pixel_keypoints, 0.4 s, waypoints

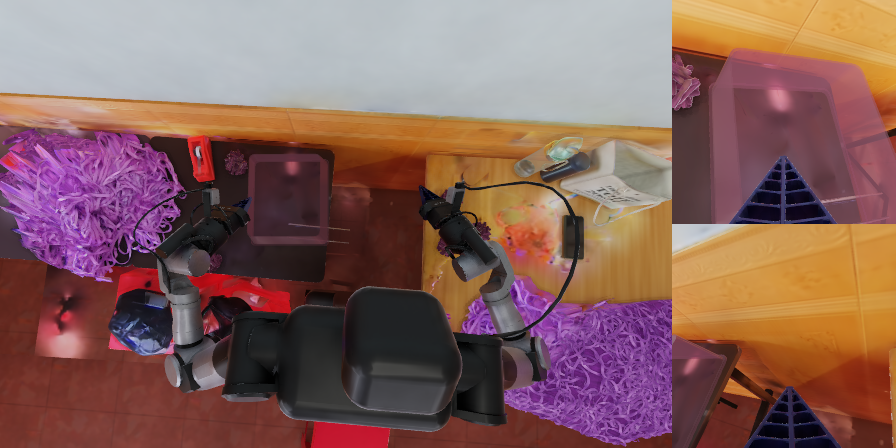R 265 -113 976, -38 -77 51, 90 -19 39, 0. L -268 -77 974, 40 -64 66, 90 11 -43, 0. Camera 1154, 0 -10 -100

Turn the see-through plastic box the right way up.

R571486523543451520547450525 L378495530406459521403461526
